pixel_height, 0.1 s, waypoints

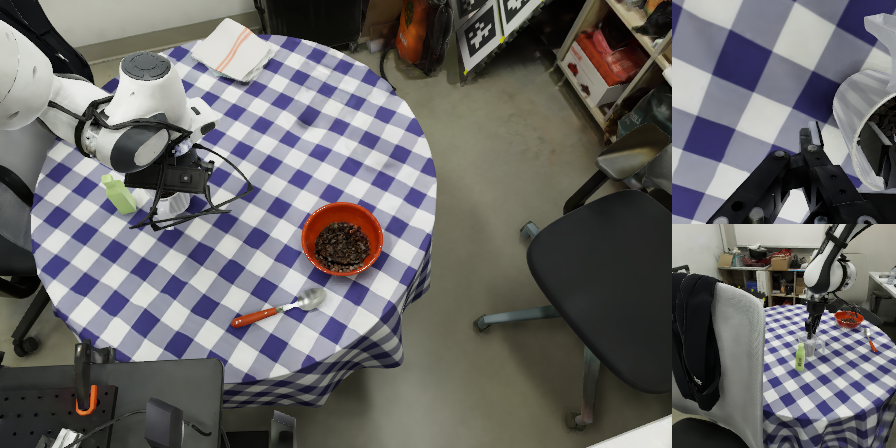R -311 859 529, -10 99 1, -99 -10 6, 35. Camera 931, 0 89 46, 100 0 0

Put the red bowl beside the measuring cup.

R183175116500501501501
